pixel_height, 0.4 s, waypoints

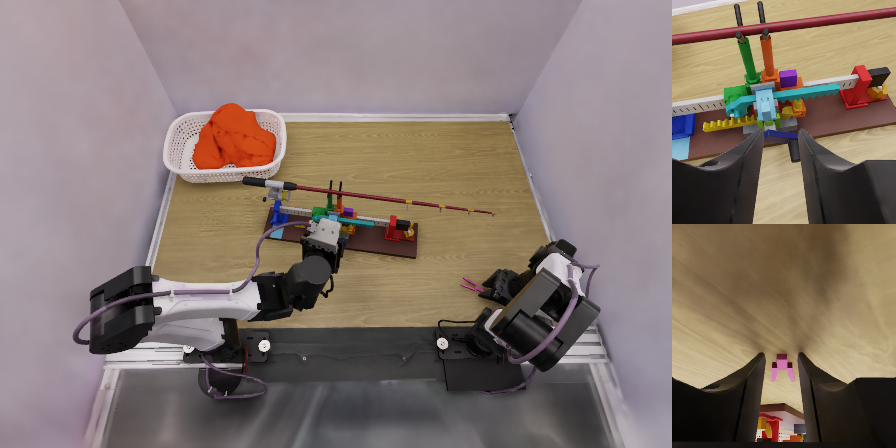R 399 926 321, -11 99 7, -48 1 -88, 28. L -7 769 397, 31 17 93, 95 1 -32, 31. Camera 938, 0 87 49, 100 -1 0

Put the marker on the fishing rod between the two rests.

R487291012500500500496 L332237170499500500501
